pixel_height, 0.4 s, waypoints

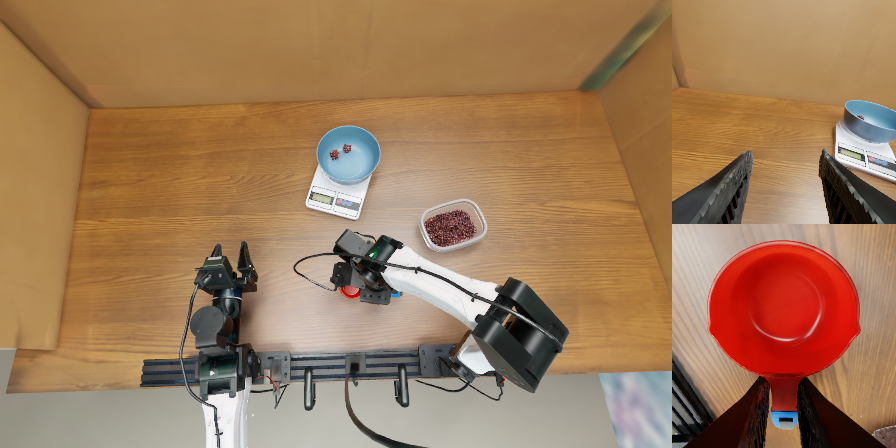R 75 849 139, 2 100 -4, 13 4 99, 18. L -239 723 204, -5 9 99, 99 -10 6, 50. Camera 908, -2 94 34, 100 2 0

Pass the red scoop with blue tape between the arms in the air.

R378260100488557517487 L269246180489514520499
